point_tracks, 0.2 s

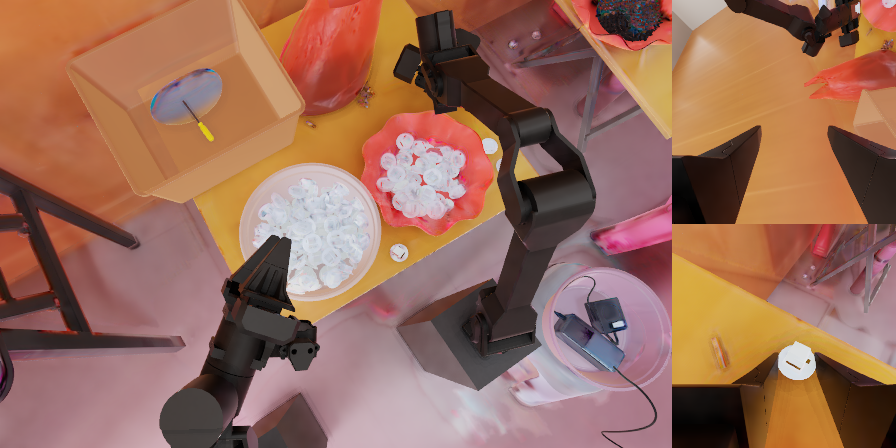R 217 -282 858, 27 -32 91, 88 46 -10, 30. L -69 25 508, 35 -93 11, -32 -1 95, 60. Camera 796, -1 -25 -97
0: (444.0, 82.0, 0.750)
1: (435.4, 74.9, 0.861)
2: (458.5, 85.8, 0.856)
10: (237.9, 345.1, 0.495)
11: (270.7, 243.9, 0.545)
12: (284.1, 248.2, 0.470)

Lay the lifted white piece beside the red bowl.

0: (442.2, 86.8, 0.763)
1: (435.4, 80.0, 0.874)
2: (455.3, 89.4, 0.869)
10: (237.8, 345.1, 0.495)
11: (270.5, 243.9, 0.545)
12: (283.8, 248.3, 0.470)
